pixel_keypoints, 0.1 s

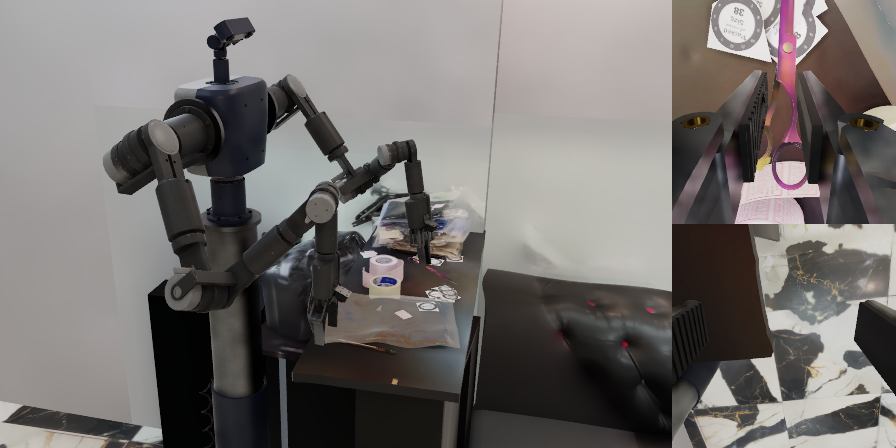R -22 250 1542, -1 93 37, -34 35 -88, 74. L 263 108 2016, 15 96 25, -64 29 -72, 16. Camera 892, 0 -94 -34

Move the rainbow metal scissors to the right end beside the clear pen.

R491594501498648503483681499 L578501493578562492585558487
